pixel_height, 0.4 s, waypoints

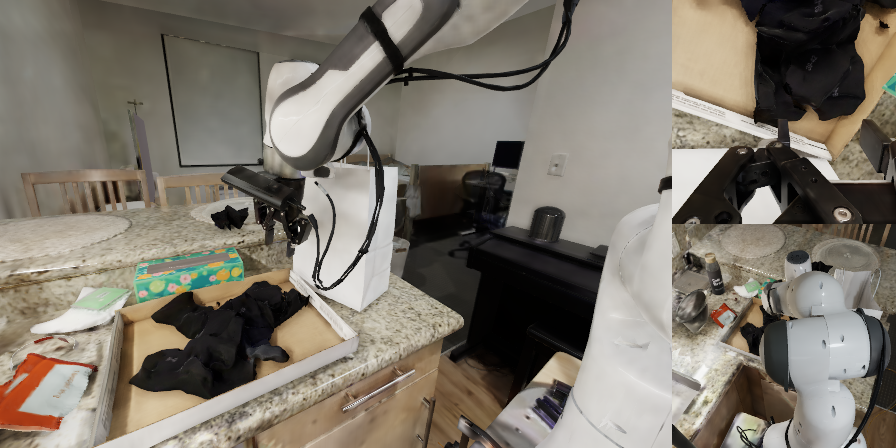R -113 225 543, -14 97 18, -85 -21 47, 56. Camera 401, 1 30 95, 100 -4 0

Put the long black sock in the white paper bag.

R296256168495521509499
